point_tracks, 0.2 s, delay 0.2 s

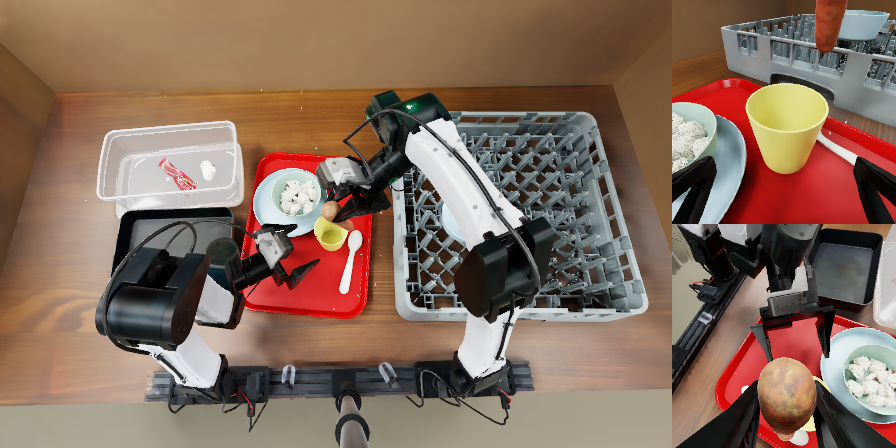R -2 -26 682, -68 56 47, -38 -82 42, 35. L -72 46 814, 83 -40 40, 53 79 -32, 94. Camera 862, 0 -35 -94
0: (383.4, 169.1, 0.625)
1: (341.0, 222.3, 0.670)
2: (329.6, 198.3, 0.693)
10: (253.4, 269.3, 0.766)
11: (316.5, 266.1, 0.796)
12: (290.5, 224.7, 0.832)

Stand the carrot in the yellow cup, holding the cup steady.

0: (386.1, 157.6, 0.669)
1: (329.7, 192.2, 0.683)
2: (326.7, 184.4, 0.695)
10: (253.4, 269.5, 0.766)
11: (316.6, 266.5, 0.796)
12: (290.5, 224.8, 0.832)
